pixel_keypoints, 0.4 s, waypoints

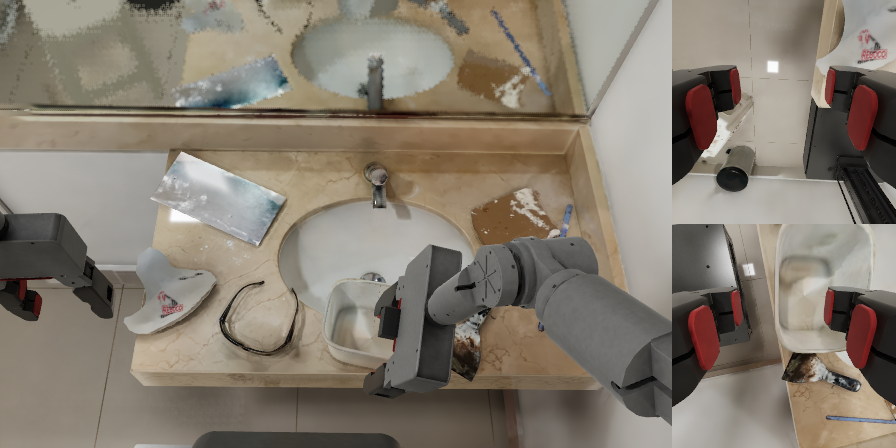R 77 206 1041, -19 34 92, 18 -91 37, 106. L -463 144 1088, -1 48 88, 100 1 1, 106. Camera 1155, 1 -48 -88

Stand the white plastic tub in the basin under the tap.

R563668499538741500548635499 L208581500272624500199622500
